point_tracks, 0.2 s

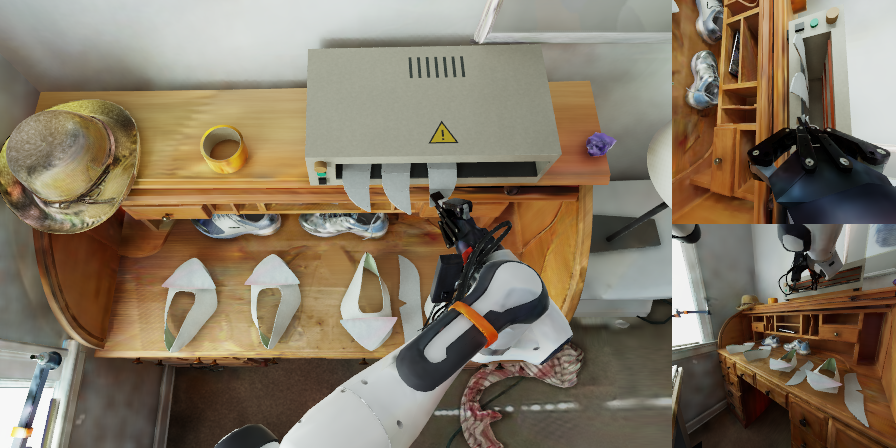R 199 -49 900, -41 -71 58, -3 -62 -78, 3. Camera 1435, -2 -34 -94
0: (472.6, 243.8, 0.831)
1: (436.3, 203.0, 0.909)
2: (438.1, 195.1, 0.891)

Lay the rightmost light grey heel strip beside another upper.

0: (474.6, 268.5, 0.800)
1: (435.9, 226.3, 0.882)
2: (437.4, 219.3, 0.867)
